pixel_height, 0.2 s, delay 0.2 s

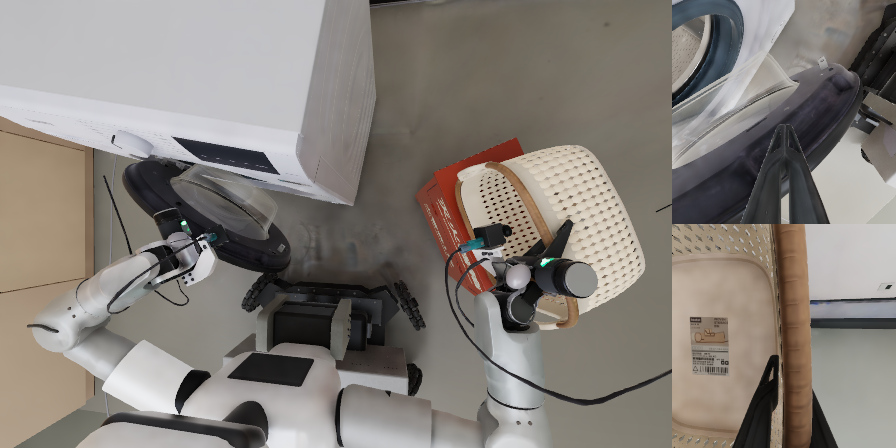R 252 469 -1, 60 21 77, 23 -97 9, 8. L -327 550 -35, 19 96 18, 44 8 -89, 0. Camera 1236, -16 99 0, 99 16 0

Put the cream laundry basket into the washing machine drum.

R563225768500500500492 L202216694514479514500
